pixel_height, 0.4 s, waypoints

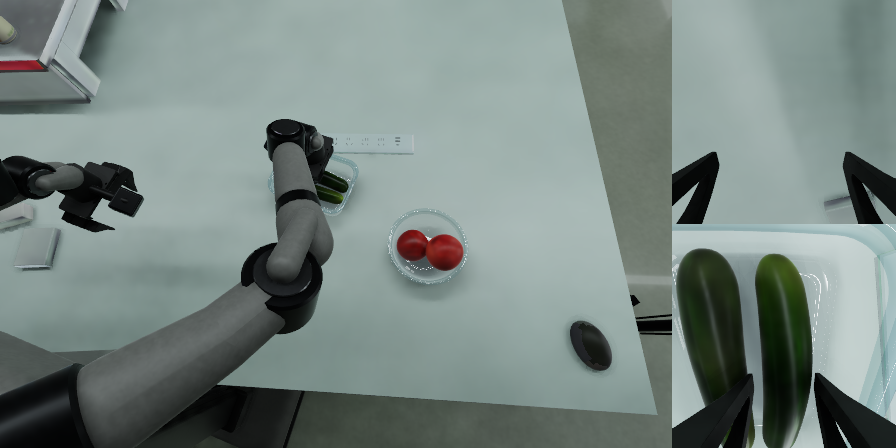R -90 716 381, 0 100 -1, 36 1 93, 42. L -491 618 261, 0 100 -1, -34 -1 -94, 89. Base. Camera 758, -6 94 33, 100 6 0

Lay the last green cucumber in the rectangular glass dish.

R311159127500501500547 L120207140501500500500 B500500500
